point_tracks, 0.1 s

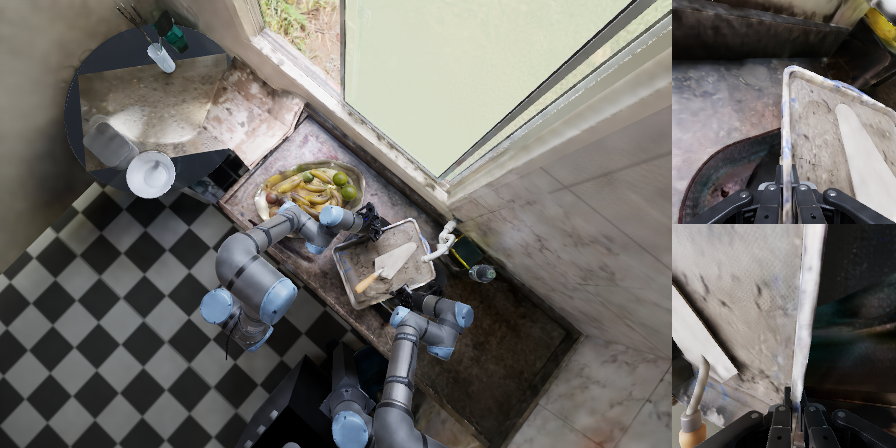R 231 285 1309, -62 -5 78, 32 89 32, 9. L 185 29 1337, 67 19 71, 33 78 -53, 9. Camera 1382, 0 -13 -99
0: (417.8, 301.7, 1.215)
1: (392.4, 291.7, 1.304)
2: (394.3, 297.6, 1.314)
10: (363.0, 225.6, 1.252)
11: (382.4, 234.0, 1.330)
12: (379.5, 228.3, 1.345)

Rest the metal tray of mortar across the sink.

0: (417.0, 301.3, 1.218)
1: (391.9, 292.1, 1.308)
2: (393.2, 296.1, 1.314)
10: (363.2, 226.5, 1.258)
11: (382.0, 234.4, 1.337)
12: (380.1, 230.5, 1.348)
